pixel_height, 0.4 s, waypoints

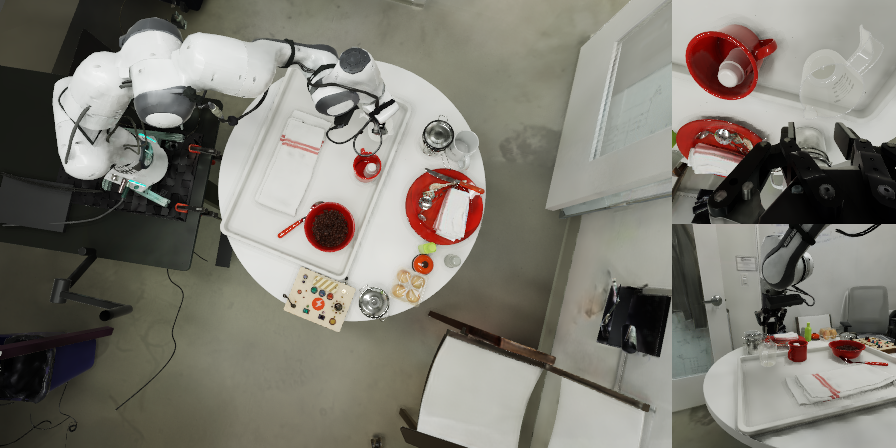R 145 1196 445, 31 94 -10, 13 6 99, 43. Camera 1351, 0 99 11, 100 0 0

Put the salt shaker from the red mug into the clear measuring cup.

R377142161509496529499
